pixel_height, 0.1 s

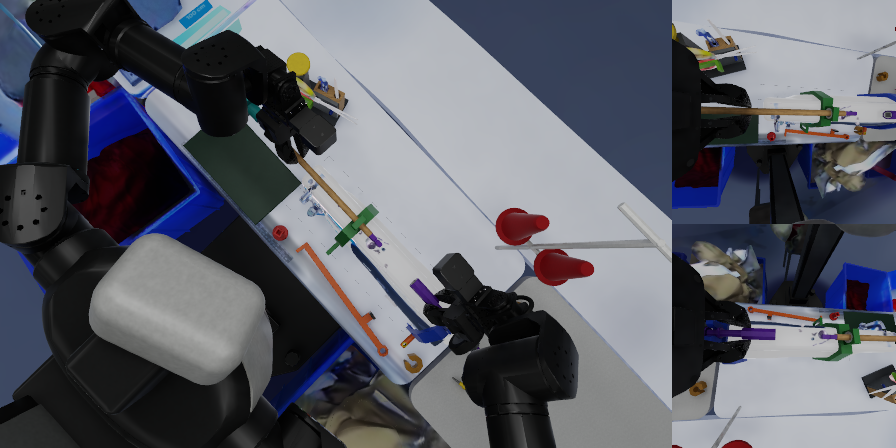R 201 857 -104, -26 97 2, 72 18 67, 23. L -82 854 203, 10 95 -30, -72 -14 -68, 14. Camera 1104, 0 100 7, 100 0 0

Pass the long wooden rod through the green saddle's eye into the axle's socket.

R433302247500500500477 L307167250500500500486
